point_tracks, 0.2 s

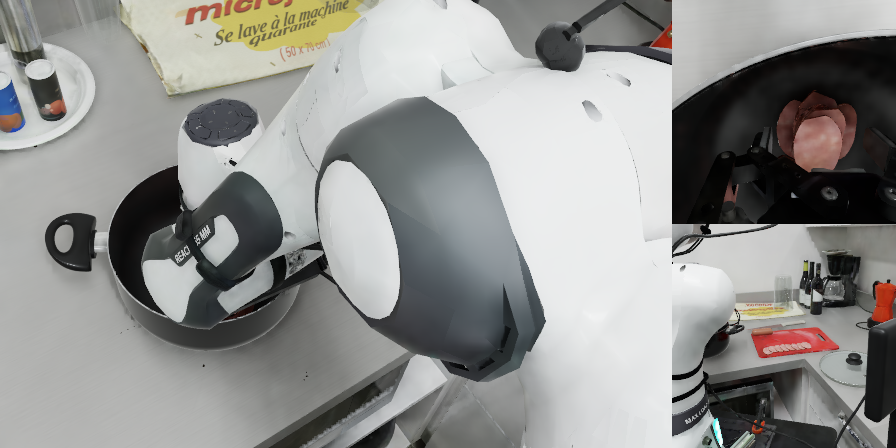R -146 95 946, -12 57 82, -87 34 -36, 87. Camera 857, 10 -57 -81
0: (223.7, 247.1, 0.848)
1: (261.5, 281.1, 0.965)
2: (186.2, 312.1, 0.926)

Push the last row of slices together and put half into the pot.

0: (224.3, 246.1, 0.844)
1: (263.9, 280.9, 0.961)
2: (188.2, 312.6, 0.923)
